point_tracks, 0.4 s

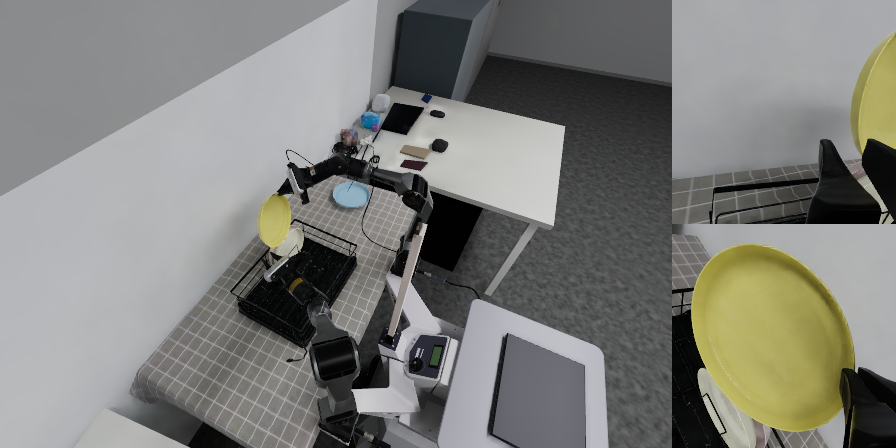R -184 -105 1083, -85 39 37, -37 -92 12, 2. L -209 111 1012, -69 -50 52, 70 -63 34, 26. Camera 1101, 1 -68 -73
0: (310.4, 176.8, 1.039)
1: (282.3, 195.7, 1.082)
2: (279.9, 189.6, 1.084)
10: (293.2, 282.0, 0.950)
11: (274.8, 254.5, 1.020)
12: (263.4, 264.3, 1.004)

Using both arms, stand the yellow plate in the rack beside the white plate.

0: (304.8, 184.8, 1.034)
1: (275.5, 202.3, 1.073)
2: (273.2, 196.7, 1.073)
